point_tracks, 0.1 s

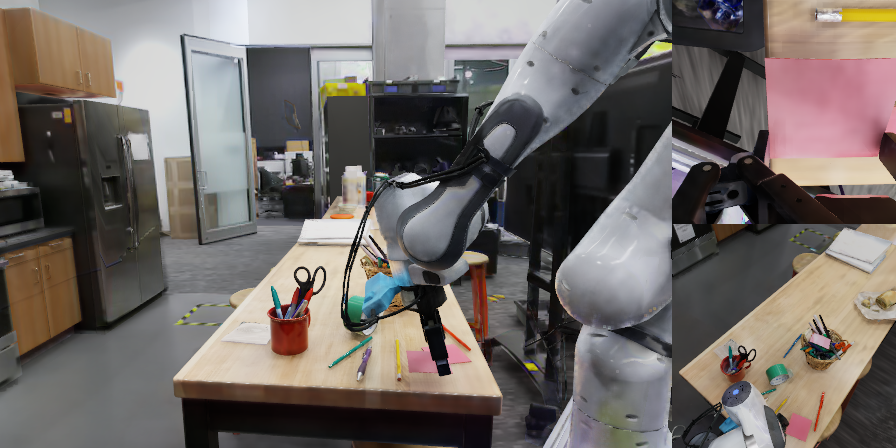R 191 248 774, 28 94 17, 12 -21 97, 77. Camera 421, -1 -98 -18
0: (425.5, 300.6, 0.754)
1: (445.3, 376.1, 0.728)
2: (438.8, 348.2, 0.821)

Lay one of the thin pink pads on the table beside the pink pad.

0: (424.3, 310.8, 0.758)
1: (442.7, 379.7, 0.750)
2: (439.3, 363.0, 0.805)
